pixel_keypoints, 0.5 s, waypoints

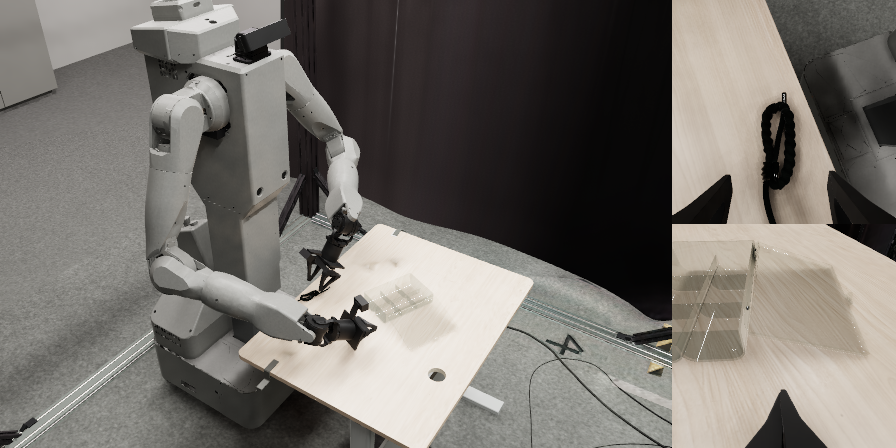R 107 301 1816, 79 7 61, 50 49 -71, 0. L -63 185 1991, -43 87 23, -57 -46 68, 58. Camera 1323, 0 -83 -56

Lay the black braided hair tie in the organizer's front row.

R504658500 L494544501472584499484601502
